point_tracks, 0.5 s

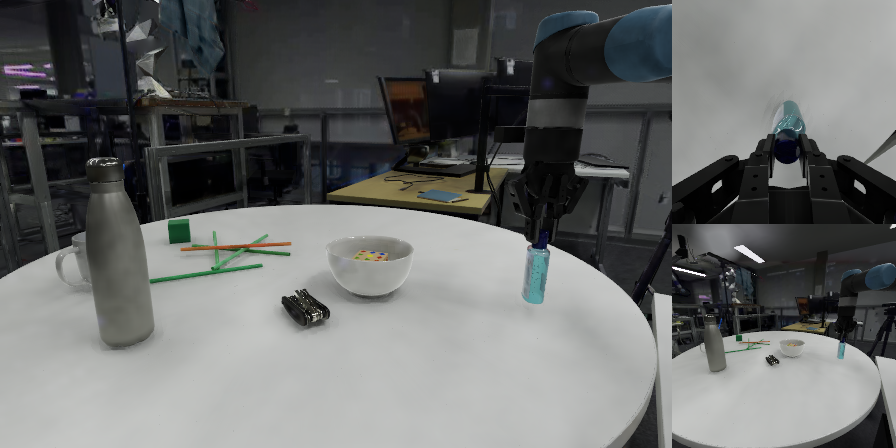R 320 9 639, 0 97 25, 97 -6 23, 21. Camera 304, 0 -97 -25
0: (550.7, 151.6, 0.609)
1: (529.7, 230.4, 0.634)
2: (552.1, 228.7, 0.643)

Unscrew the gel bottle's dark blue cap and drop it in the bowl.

0: (529.7, 149.4, 0.611)
1: (515.0, 227.6, 0.639)
2: (526.1, 226.8, 0.643)
